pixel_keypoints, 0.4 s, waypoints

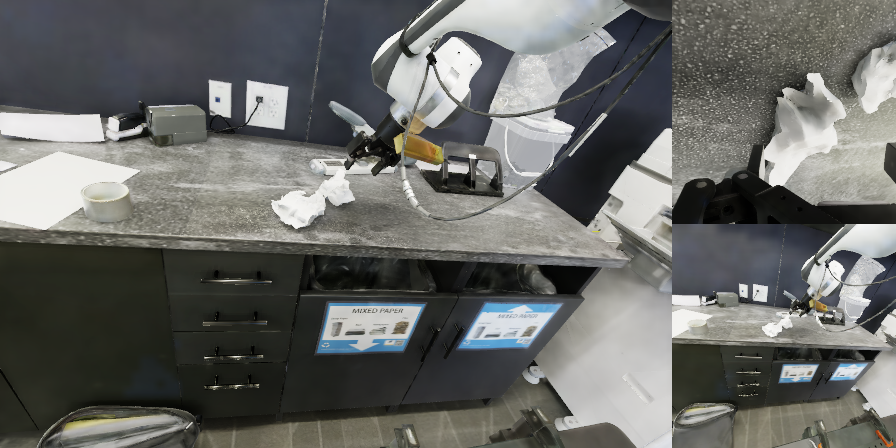R 59 -134 823, -54 55 64, -79 -7 -61, 87. Camera 432, 18 -82 -54

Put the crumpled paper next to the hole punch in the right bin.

R539396552526447549493438544
